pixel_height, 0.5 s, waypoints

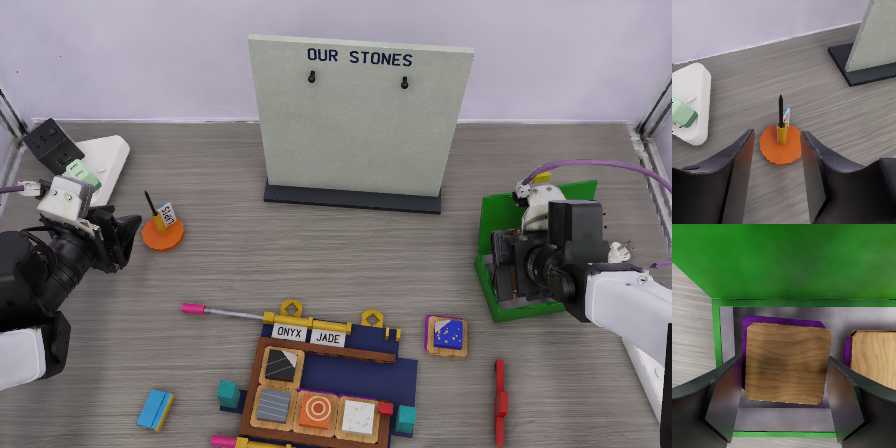R 281 828 438, -12 77 62, 98 1 18, 62. L -299 721 478, 34 11 93, 94 1 -34, 35. Camera 861, 0 84 54, 100 -1 0

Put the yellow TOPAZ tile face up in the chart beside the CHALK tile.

R520258092493502508460 L206231201491519446526
